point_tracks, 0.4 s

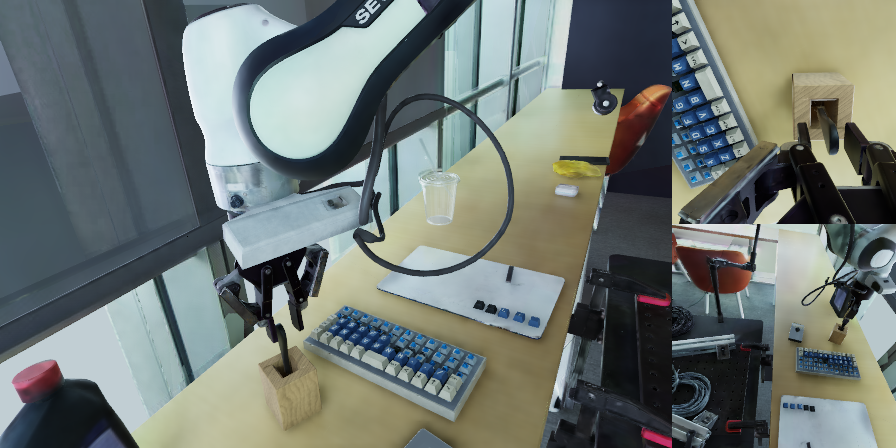R -63 125 503, 11 91 40, -84 30 -45, 32. Camera 450, -9 -91 -41
0: (267.3, 238.3, 0.455)
1: (303.2, 316.8, 0.515)
2: (265.4, 334.2, 0.491)

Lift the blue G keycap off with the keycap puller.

0: (267.4, 256.1, 0.463)
1: (300.6, 331.3, 0.524)
2: (263.2, 348.6, 0.500)
